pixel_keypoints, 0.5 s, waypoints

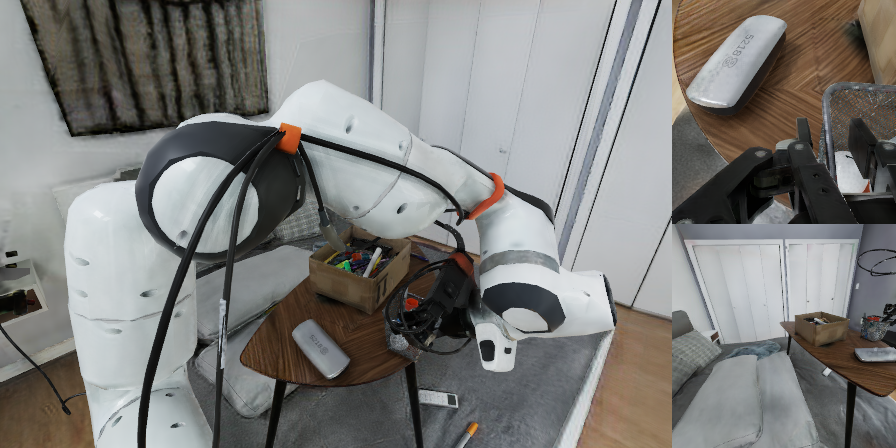R 130 200 678, -66 29 69, 52 -48 70, 31. Camera 590, -3 -90 -44

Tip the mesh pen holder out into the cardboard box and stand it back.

R612640505559654523563644491
